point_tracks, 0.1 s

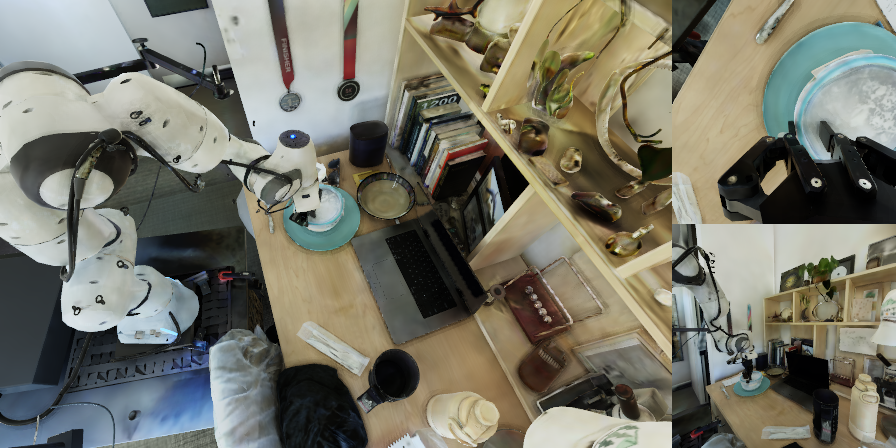R -88 -15 1007, 1 51 86, 53 -73 43, 36. Camera 954, 0 -50 -86
0: (304.7, 196.8, 0.904)
1: (303.1, 225.6, 0.995)
2: (313.1, 212.8, 1.019)

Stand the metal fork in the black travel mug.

0: (304.5, 196.5, 0.902)
1: (302.9, 225.4, 0.993)
2: (312.9, 212.4, 1.018)
